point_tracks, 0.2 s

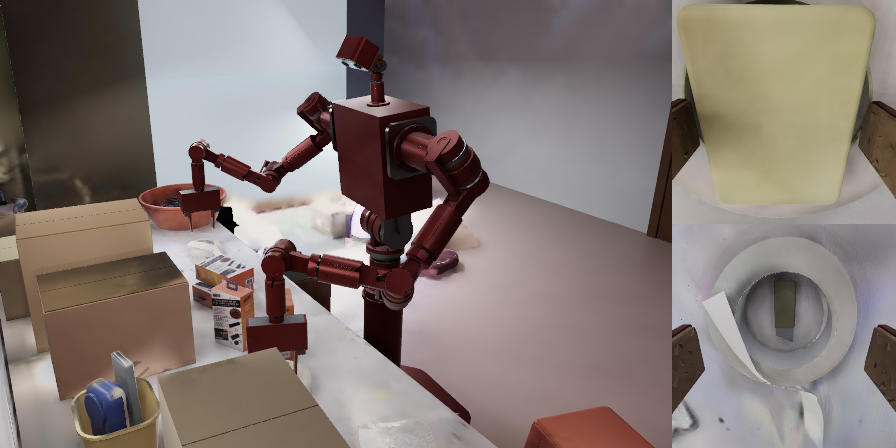R -503 8 2280, 0 94 34, 90 -15 42, 74. L -140 358 1472, 0 94 34, 99 -5 13, 74. Base. Head 0 60. Camera 889, 0 -94 -34
0: (199.9, 195.6, 2.239)
1: (189.7, 228.0, 2.260)
2: (214.4, 224.2, 2.300)
10: (276.8, 327.9, 1.431)
11: (297.8, 369.8, 1.478)
12: (259.1, 373.0, 1.466)
base: (0.000, 0.000, 0.000)
head: (0.000, 1.046)

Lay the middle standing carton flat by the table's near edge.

0: (199.8, 195.6, 2.239)
1: (189.7, 228.0, 2.260)
2: (214.3, 224.3, 2.299)
10: (276.6, 325.1, 1.430)
11: (297.6, 367.2, 1.477)
12: (258.8, 370.2, 1.465)
head: (0.000, 1.044)
